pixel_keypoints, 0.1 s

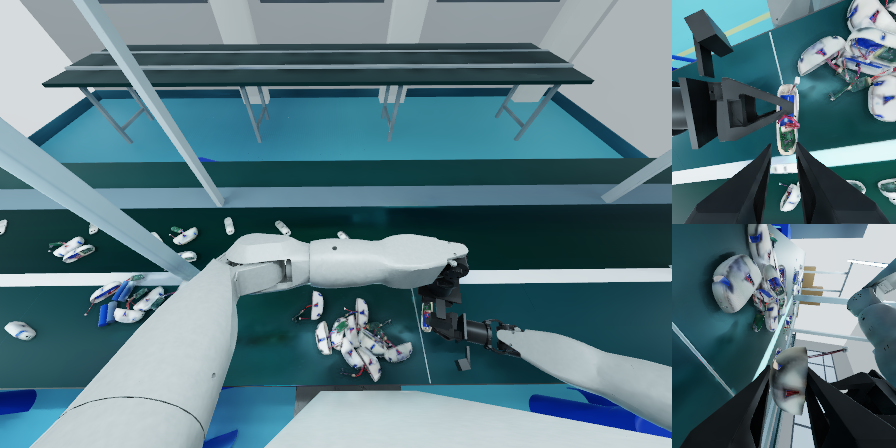R 277 296 643, -95 -9 31, -21 -56 -80, 37. L 281 232 627, 9 71 69, -95 -15 27, 29. Base. Head 0 54. Camera 791, 0 -58 -81

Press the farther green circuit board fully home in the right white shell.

R637660499591646476593644522 L604586499590613501597616514 E500500
